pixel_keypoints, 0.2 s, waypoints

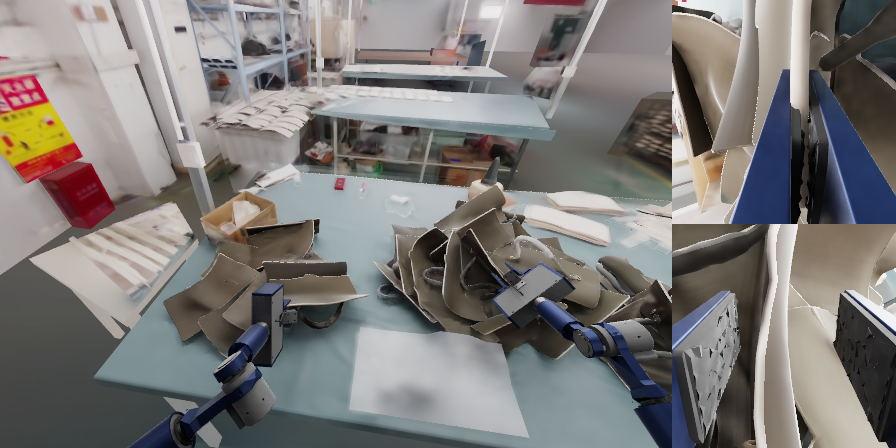R 488 141 797, 7 -26 96, 69 -69 -24, 40. L -137 213 733, 10 -3 99, -2 100 4, 1. Base. Camera 753, 1 -79 -61

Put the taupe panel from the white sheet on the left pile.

R689600508657579505672562508 L433645505448622504448615505 B500500500
